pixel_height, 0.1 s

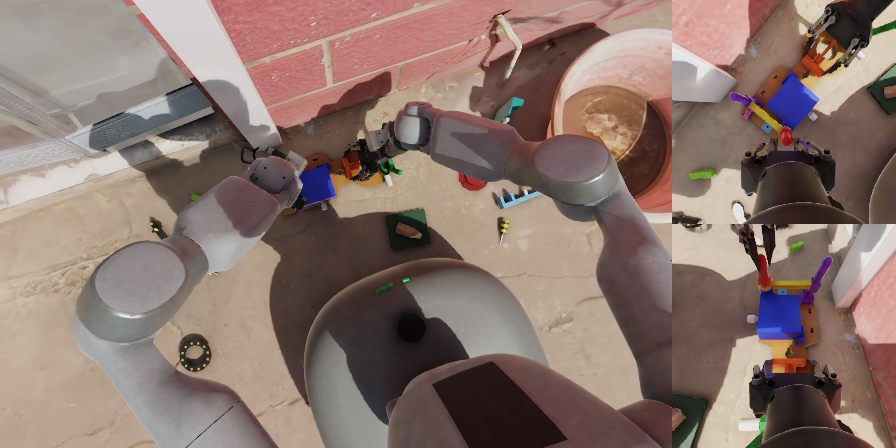R 31 1113 215, -48 86 -15, -30 0 95, 60. L -115 1036 117, 0 100 0, 86 0 -51, 24. Camera 1142, 0 100 5, 100 0 0

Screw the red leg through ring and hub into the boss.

R348169029500500500459 L292201106500500500476
